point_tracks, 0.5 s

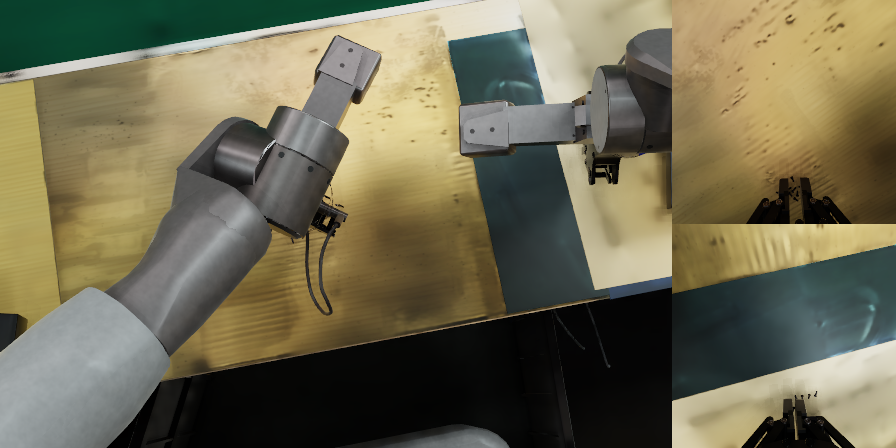R 260 -80 974, 9 4 100, 2 -100 4, 2. L -36 -10 967, 3 12 99, 91 40 -8, 10. Camera 968, 0 -18 -98
0: (615.0, 128.9, 0.854)
1: (591.4, 156.0, 0.973)
2: (591.5, 134.5, 0.974)
10: (291.4, 196.3, 0.848)
11: (314.6, 219.8, 0.965)
12: (287.2, 207.6, 0.968)

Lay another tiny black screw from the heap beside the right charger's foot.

0: (616.9, 131.3, 0.858)
1: (593.0, 157.2, 0.977)
2: (593.2, 137.7, 0.978)
10: (291.4, 195.6, 0.850)
11: (314.2, 218.5, 0.968)
12: (287.2, 206.6, 0.971)
